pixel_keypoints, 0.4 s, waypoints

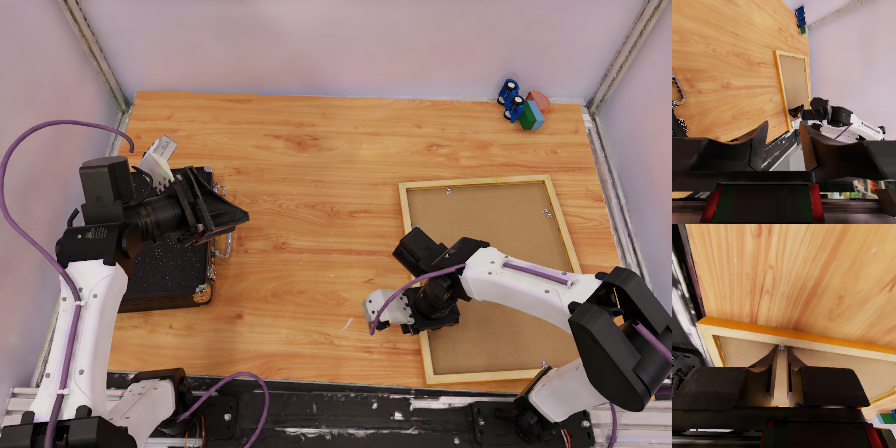R 179 184 964, -18 55 82, -22 -83 51, 14. L -164 -8 821, 70 -28 65, 59 -28 -76, 51. Camera 950, -2 -52 -86

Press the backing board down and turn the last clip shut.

R621595488599653488593624490 L328526500409482498387502502
